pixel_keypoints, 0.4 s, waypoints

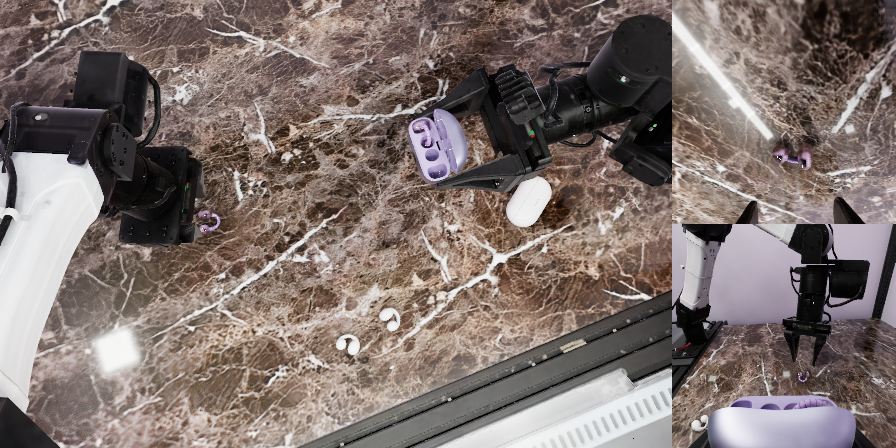R 97 -72 599, -95 30 -3, -30 -93 20, 64. L -164 -12 717, 25 21 94, 7 -98 20, 44. Camera 757, 0 -19 -98

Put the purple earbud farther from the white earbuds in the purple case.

R717335500608419507593359493 L310458547366454541363536540
